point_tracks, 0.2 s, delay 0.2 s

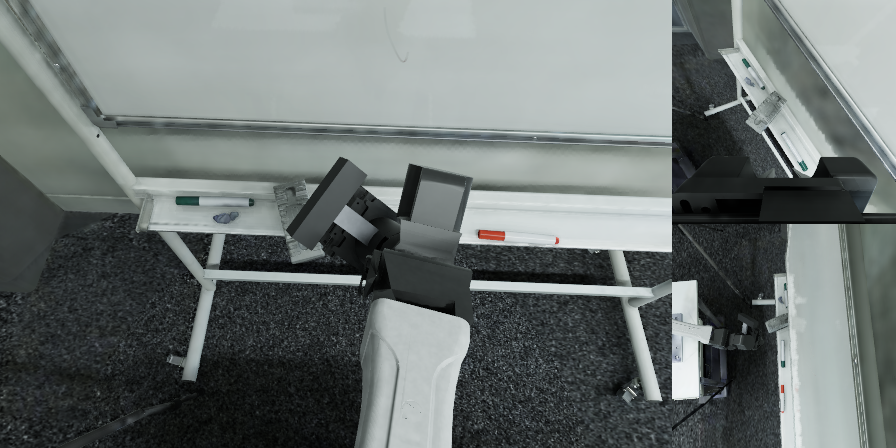R 51 21 569, -32 -26 91, 59 -80 -2, 27. Camera 695, 1 -45 -89
0: (419.6, 272.4, 0.460)
1: (364.0, 253.8, 0.570)
2: (385.0, 225.5, 0.569)

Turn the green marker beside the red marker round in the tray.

0: (447.1, 235.5, 0.544)
1: (386.7, 234.3, 0.648)
2: (392.6, 203.3, 0.643)
